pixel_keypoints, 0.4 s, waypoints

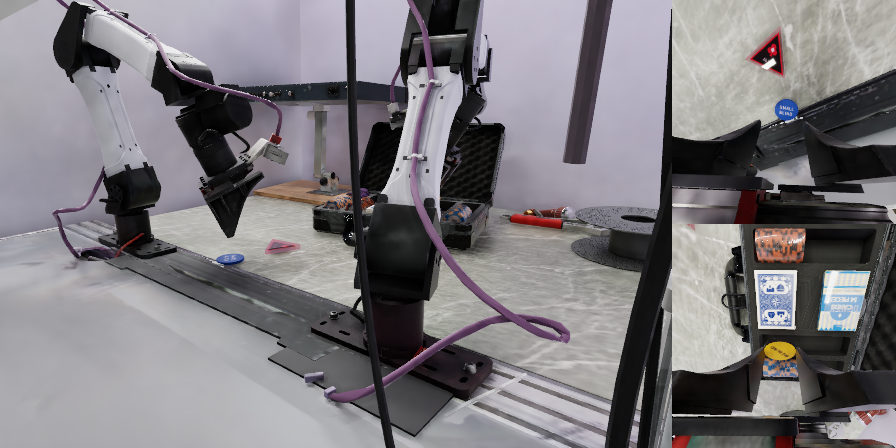R 183 -71 880, -48 76 43, 45 -21 87, 48. L -189 -2 786, 39 84 38, 36 25 -90, 71. Camera 264, -1 -97 -26

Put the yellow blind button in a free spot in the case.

R631404507589480517597472504 L362450510400548512393527506
